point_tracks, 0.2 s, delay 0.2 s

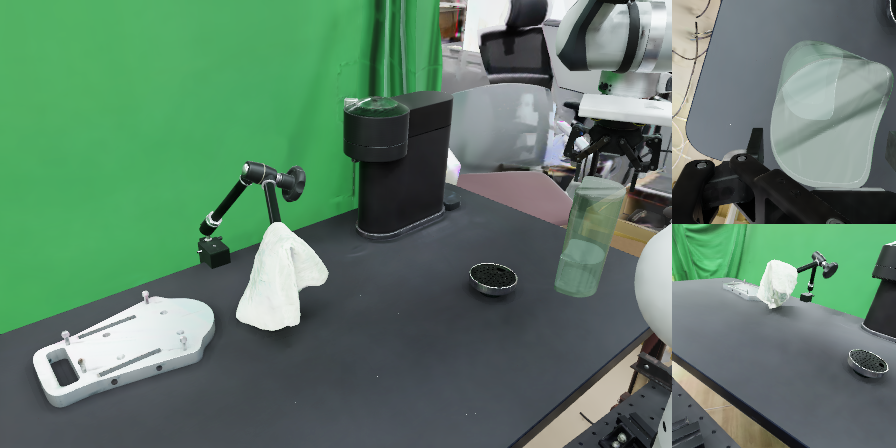R 483 -70 978, 1 89 46, -87 -22 45, 83. Camera 596, 0 -89 -46
0: (618.4, 120.6, 0.923)
1: (635.2, 190.9, 0.955)
2: (573.0, 180.2, 1.001)

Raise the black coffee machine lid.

0: (576.8, 93.6, 0.897)
1: (596.8, 164.6, 0.936)
2: (535.5, 154.1, 0.986)
